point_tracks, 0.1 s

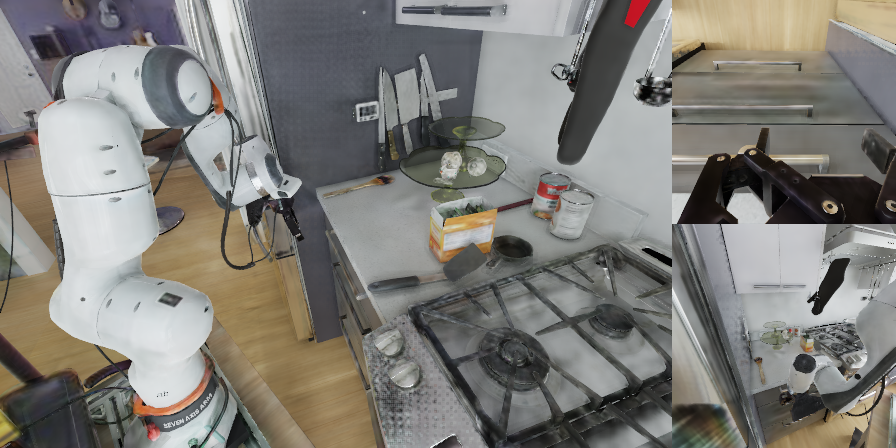R -120 28 1075, 34 73 60, -28 -53 80, 86. Camera 590, -10 -82 -57
0: (282.9, 204.6, 1.003)
1: (302.4, 241.8, 1.032)
2: (296.1, 224.0, 1.118)

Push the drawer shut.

done
